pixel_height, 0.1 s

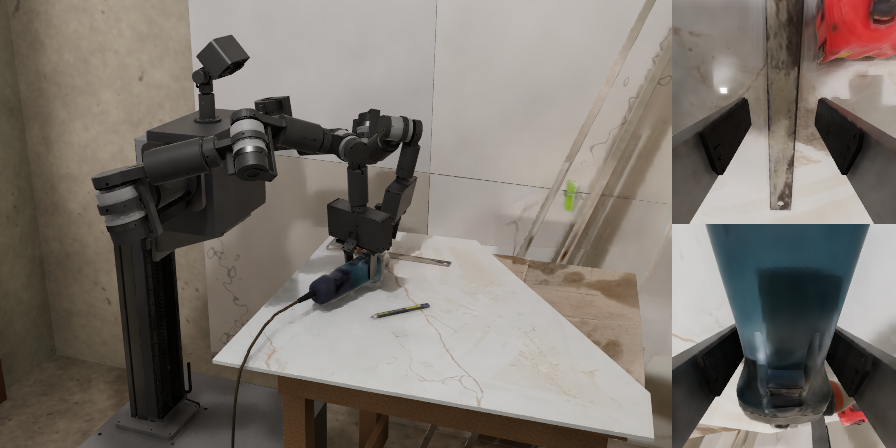R 60 741 1719, 4 99 13, -77 -5 64, 60. L 140 744 1934, -19 98 7, 34 0 94, 53. Camera 806, 0 34 94, 100 0 0

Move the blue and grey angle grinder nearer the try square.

R361271058500500500479 L389237062500500500499
